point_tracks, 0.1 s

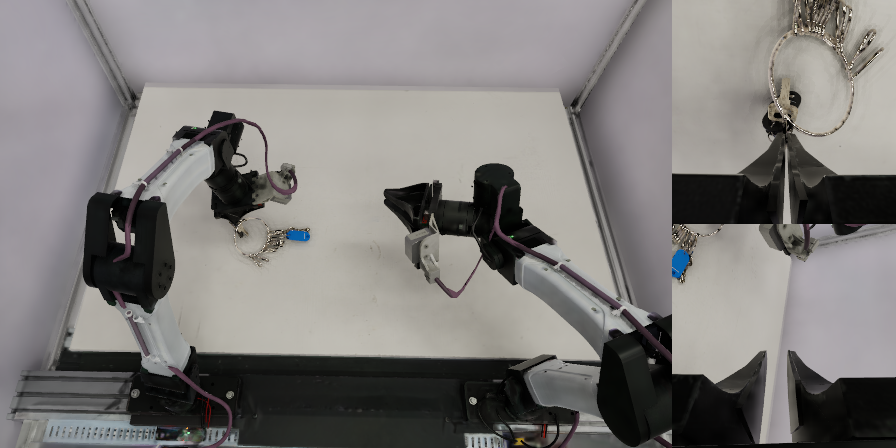R 94 -42 862, -94 -10 32, -13 -78 -61, 12. L -204 -14 1020, 25 45 85, 8 87 -49, 2. Camera 956, 0 -50 -87
0: (460.1, 205.9, 0.824)
1: (390.5, 207.3, 0.872)
2: (389.4, 192.5, 0.852)
10: (209.9, 187.2, 0.917)
11: (237.1, 221.7, 1.015)
12: (237.3, 212.7, 1.025)

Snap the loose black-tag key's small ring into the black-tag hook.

0: (460.3, 206.0, 0.824)
1: (390.6, 207.1, 0.872)
2: (389.6, 192.8, 0.853)
10: (192.2, 193.1, 0.931)
11: (220.1, 228.3, 1.026)
12: (220.7, 220.2, 1.036)
